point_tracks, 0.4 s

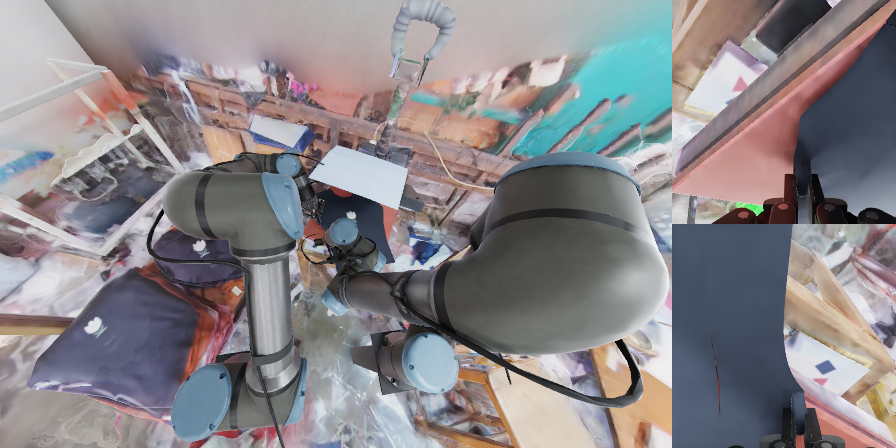R -39 77 819, -21 21 96, -95 20 -25, 9. L -80 -15 871, 37 85 37, 88 -45 14, 10. Camera 747, 7 -56 -83
0: (332.3, 237.9, 0.704)
1: (330.3, 241.0, 0.822)
2: (324.0, 242.5, 0.815)
10: (307.6, 197.3, 0.827)
11: (321.5, 219.3, 0.873)
12: (315.8, 222.2, 0.869)

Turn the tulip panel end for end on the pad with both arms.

0: (338.4, 242.3, 0.697)
1: (334.6, 244.6, 0.814)
2: (330.3, 246.3, 0.809)
10: (307.0, 202.4, 0.810)
11: (321.2, 224.2, 0.858)
12: (317.4, 226.4, 0.855)
